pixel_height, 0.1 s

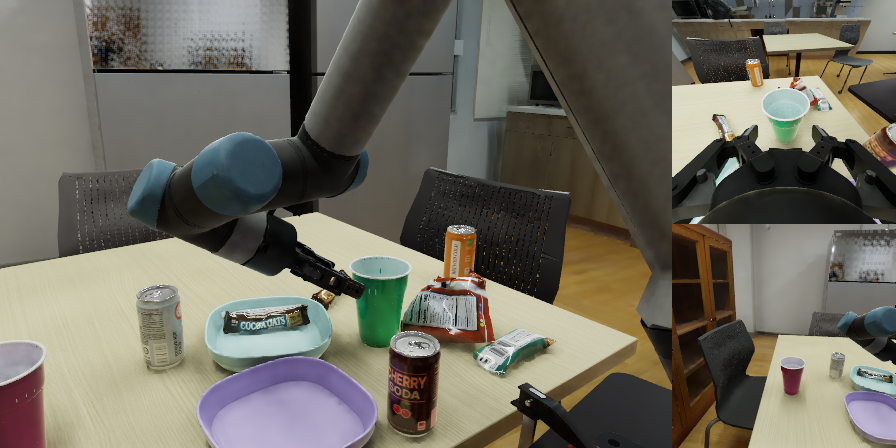R 10 279 664, 76 53 38, 45 1 -89, 85. Camera 389, 0 28 96, 100 0 0

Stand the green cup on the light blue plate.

R370302065500500499501
